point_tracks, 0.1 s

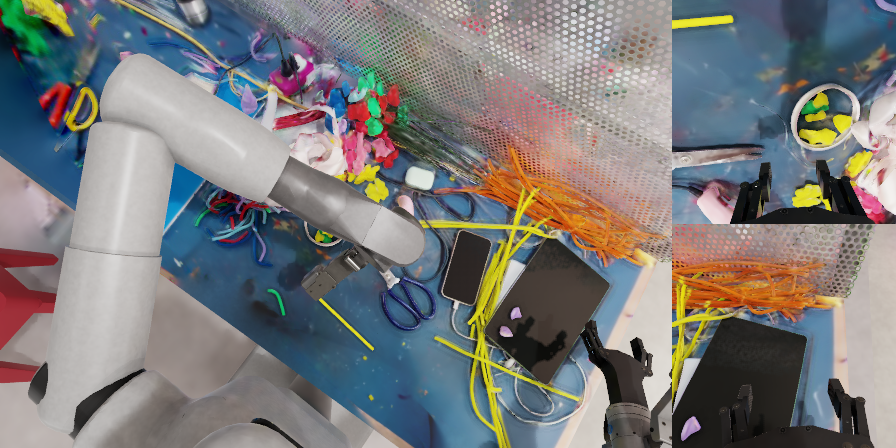R 479 192 702, 31 -62 72, 93 37 -8, 72. L 32 24 796, -16 2 99, -68 -72 -10, 43. Camera 846, 0 -24 -97
0: (628.0, 400.4, 0.616)
1: (587.7, 325.1, 0.706)
2: (640.4, 346.2, 0.698)
10: (367.1, 237.1, 0.678)
11: (341.5, 224.7, 0.793)
12: (363.5, 248.1, 0.799)

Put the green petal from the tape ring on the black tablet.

10: (347.9, 227.6, 0.702)
11: (321.1, 212.8, 0.812)
12: (341.7, 236.4, 0.824)
